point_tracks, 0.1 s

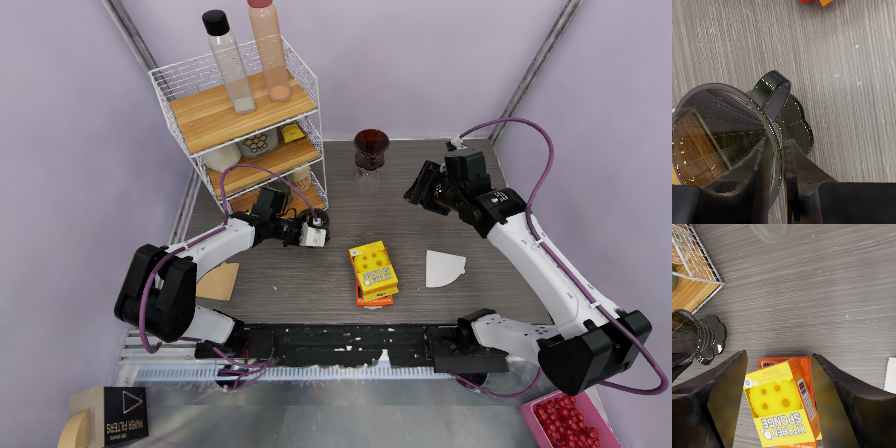R 203 -68 741, -21 -30 93, 92 26 30, 50. L -71 35 864, 74 18 64, -13 98 -12, 7. Camera 855, -3 -49 -87
0: (443.2, 209.4, 0.629)
1: (405.0, 193.0, 0.730)
2: (428.4, 201.0, 0.751)
10: (275.9, 229.3, 0.787)
11: (311.0, 240.7, 0.862)
12: (312.4, 231.5, 0.866)

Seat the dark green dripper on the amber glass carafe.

0: (444.1, 209.8, 0.626)
1: (405.3, 192.8, 0.726)
2: (428.3, 201.2, 0.748)
10: (284.0, 217.4, 0.752)
11: (320.8, 229.7, 0.825)
12: (322.2, 222.7, 0.826)
